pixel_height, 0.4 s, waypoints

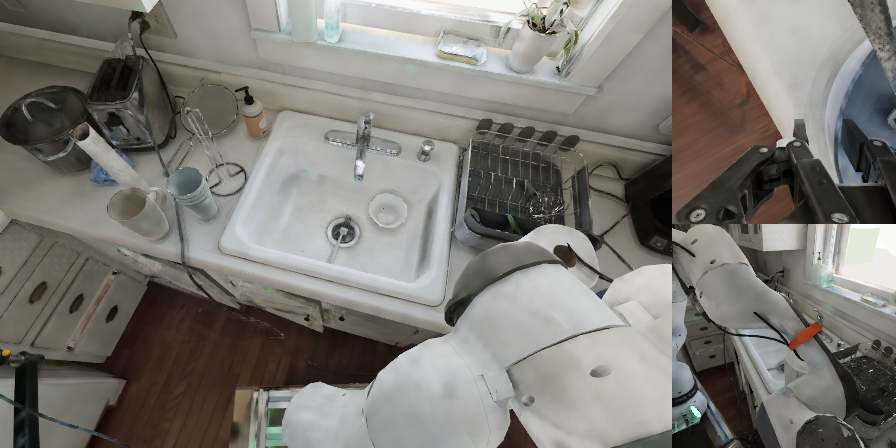R 628 757 50, 4 99 15, 66 -14 74, 28. Camera 809, 1 89 45, 100 -1 0

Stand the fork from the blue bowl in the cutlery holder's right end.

R640352135496482505499
